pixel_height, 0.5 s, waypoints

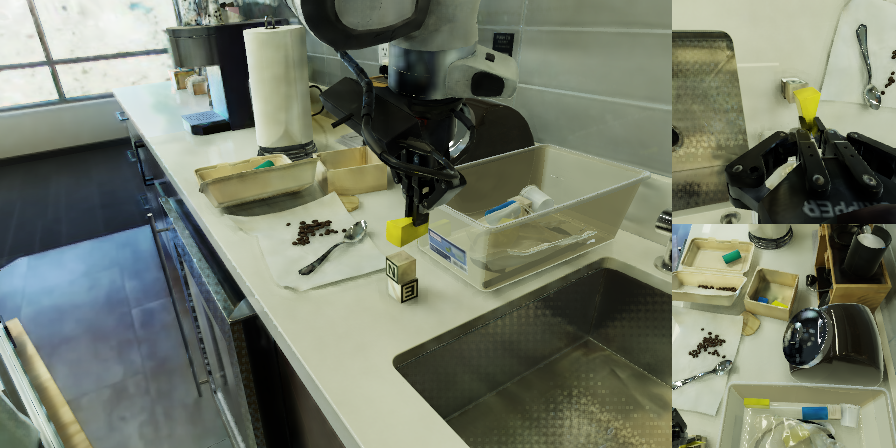R 89 254 521, -2 98 19, -46 -18 87, 13. Camera 377, -3 45 89, 100 6 0

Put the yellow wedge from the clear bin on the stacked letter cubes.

R416222111502500498487
